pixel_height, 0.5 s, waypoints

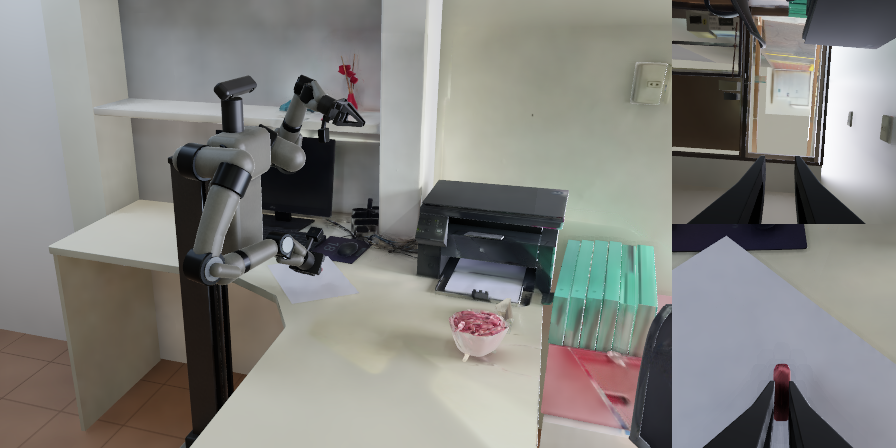R -57 837 1875, 37 62 69, 88 -1 -47, 8. L 72 386 1933, 86 38 -34, 35 5 94, 18. Camera 884, 0 34 94, 100 0 0

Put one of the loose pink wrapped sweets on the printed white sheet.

R317274029501499500495 L360123498500500500499
